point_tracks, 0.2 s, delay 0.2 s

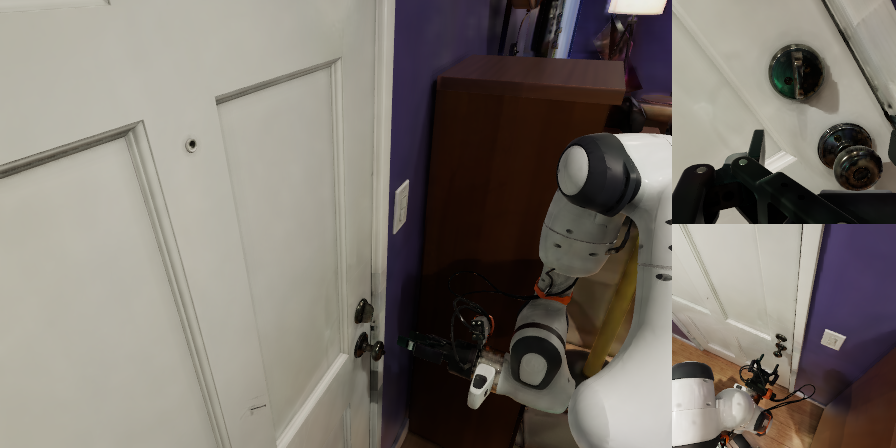R 157 263 968, -87 -22 44, 43 11 90, 87. Camera 623, -3 -86 -51
0: (455.0, 355.4, 0.915)
1: (396.8, 340.1, 0.920)
2: (409.8, 334.0, 1.016)

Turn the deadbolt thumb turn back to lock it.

0: (457.7, 357.8, 0.916)
1: (399.4, 342.8, 0.922)
2: (412.8, 335.1, 1.018)
